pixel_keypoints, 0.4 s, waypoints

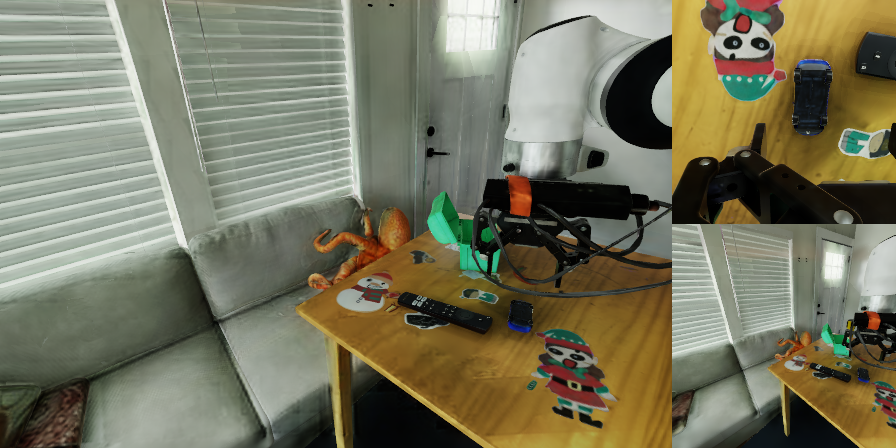R 288 86 506, 9 93 37, -88 -10 47, 87. Camera 374, -9 -92 -38

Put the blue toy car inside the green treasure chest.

R699490491727607498652587495
